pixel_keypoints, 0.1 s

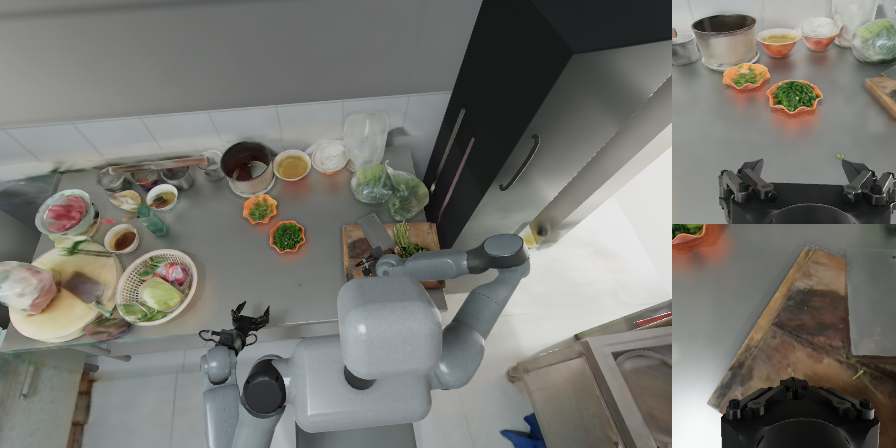R 124 181 1447, -20 12 97, 86 -45 23, 2. L -284 290 1264, 18 -43 89, 98 15 -13, 89. Camera 1430, -2 -48 -87

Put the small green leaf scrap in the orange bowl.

R539564499529565501531563499
